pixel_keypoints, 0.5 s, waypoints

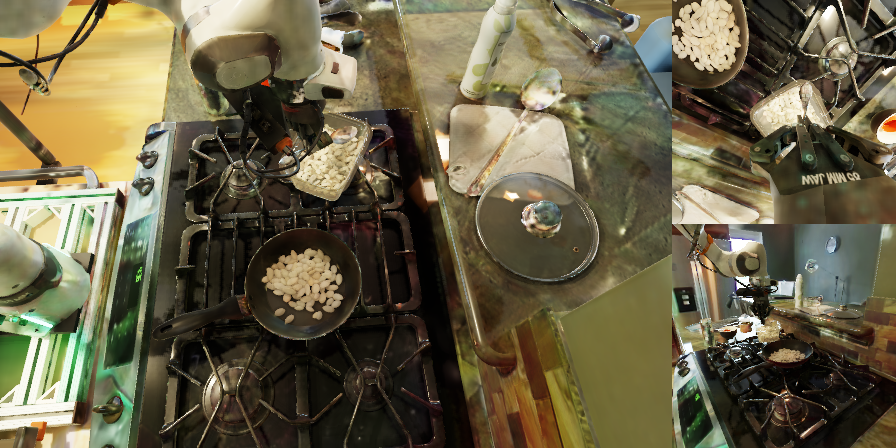R -49 -142 797, 5 43 90, -58 -72 37, 7. Camera 798, 0 -46 -89

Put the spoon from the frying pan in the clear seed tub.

R471333528482400526476390523
